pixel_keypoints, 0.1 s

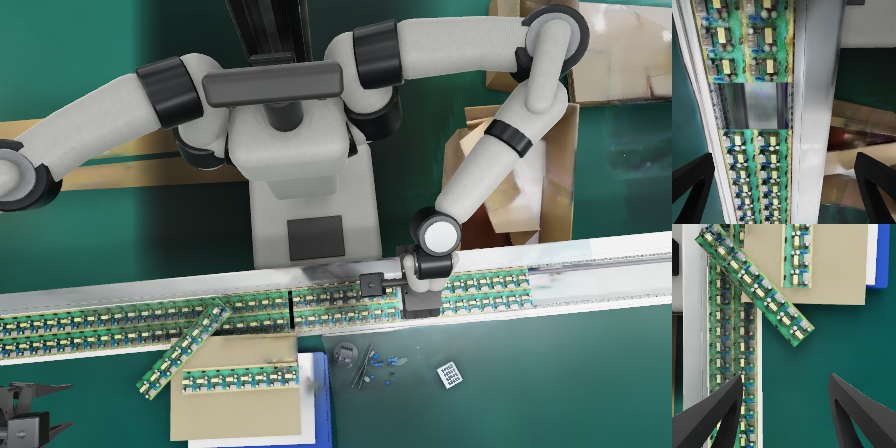R -439 294 635, 46 9 88, 10 98 -15, 54. L 154 116 795, 1 16 99, -9 -98 16, 89. Base. Camera 919, 0 -16 -99

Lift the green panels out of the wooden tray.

R140813500230737499230806500 L588583500572547499579624500 B510498500
